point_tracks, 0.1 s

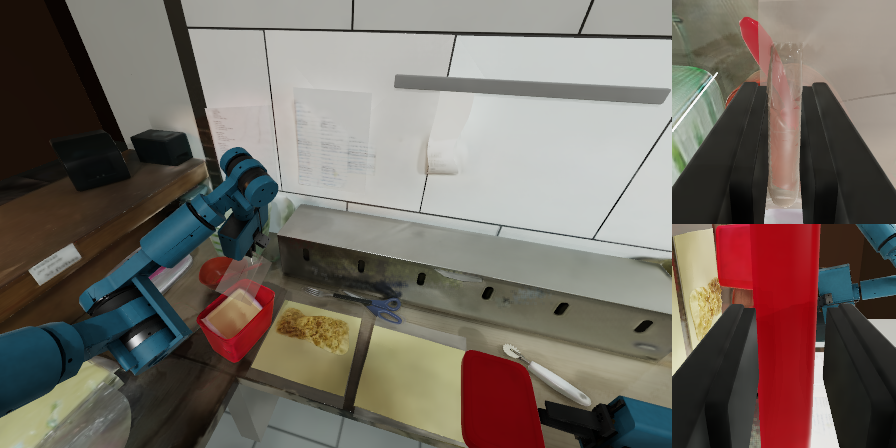R 355 314 479, -96 -17 23, 1 -81 -59, 19. L -224 69 753, -16 60 78, -32 72 -62, 8. Base. Camera 689, 1 -81 -58
0: (638.8, 439.3, 0.452)
1: (546.6, 419.4, 0.490)
2: (557.1, 409.4, 0.467)
10: (245.4, 222.5, 0.659)
11: (246.7, 254.8, 0.745)
12: (252.1, 246.3, 0.762)
base: (0.000, 0.000, 0.000)

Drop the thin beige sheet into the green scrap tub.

0: (638.6, 439.3, 0.452)
1: (548.1, 417.9, 0.486)
2: (555.3, 411.0, 0.471)
10: (237.5, 205.4, 0.688)
11: (247.8, 234.5, 0.784)
12: (249.6, 228.2, 0.795)
